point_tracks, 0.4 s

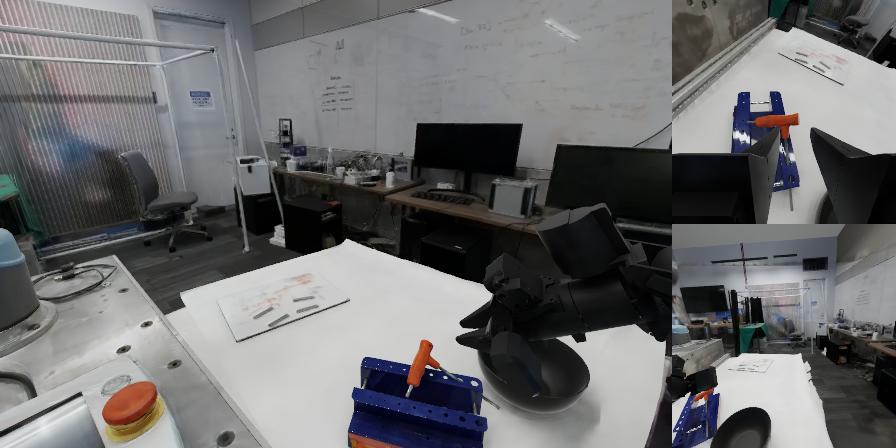R 186 153 465, -65 41 64, 45 -46 76, 28. Camera 490, -2 -94 -34
0: (558.7, 311.5, 0.388)
1: (464.2, 344.0, 0.446)
2: (469.2, 320.0, 0.483)

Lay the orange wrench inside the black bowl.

0: (551.3, 307.7, 0.394)
1: (466.3, 350.5, 0.450)
2: (469.7, 325.9, 0.487)
